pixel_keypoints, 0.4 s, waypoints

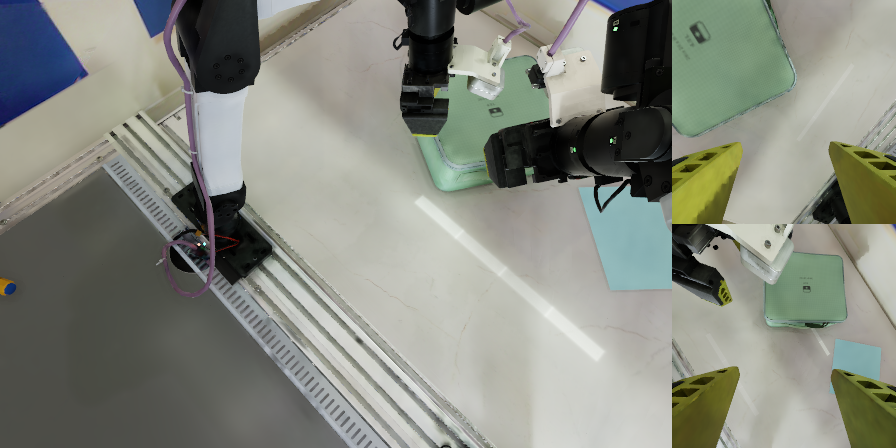R 243 -89 517, 0 -13 99, 98 -22 -3, 85. L 140 -172 653, 16 53 83, -21 84 -50, 80. Camera 692, 1 -43 -90

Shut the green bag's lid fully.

R761383501660404500741377501 L591226495585370492593297498
